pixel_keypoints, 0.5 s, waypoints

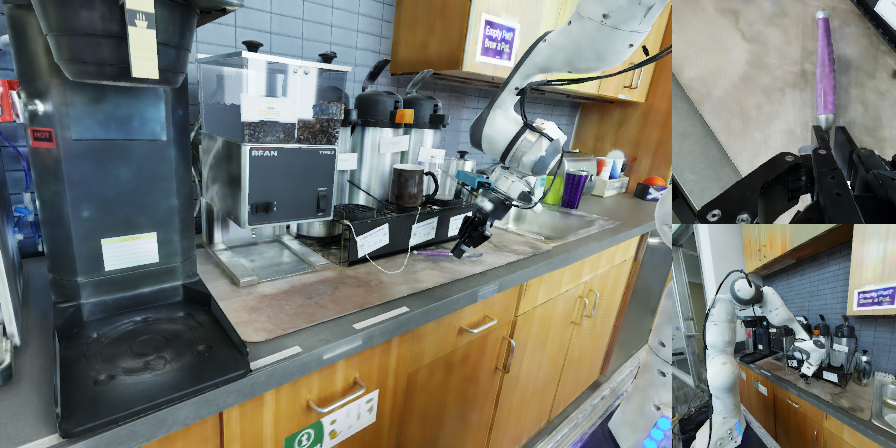R 297 68 929, -52 82 25, 2 -28 96, 12. Camera 345, 6 -96 -29

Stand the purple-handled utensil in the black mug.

R656441447633512473629506459
